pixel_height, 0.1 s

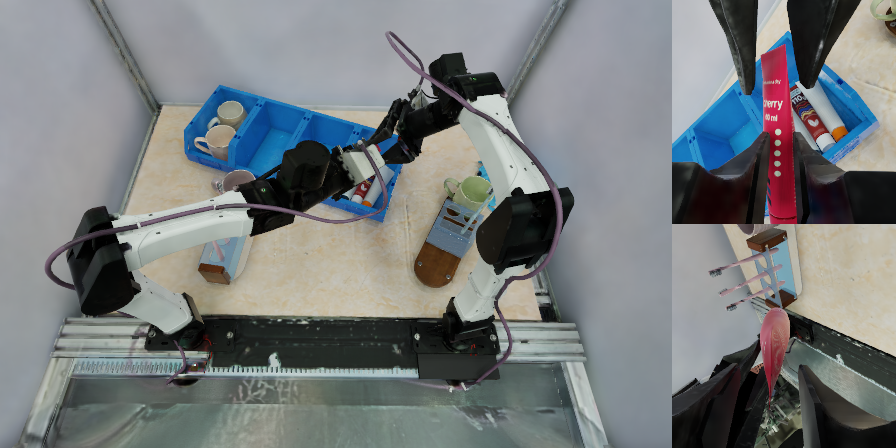R 92 586 510, -73 67 15, 61 74 -29, 43. L 49 599 480, 68 26 69, 53 47 -70, 16. Camera 874, 2 87 49, 100 -2 0

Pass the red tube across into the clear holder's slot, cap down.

R366155267499501497497 L354166273499500501484
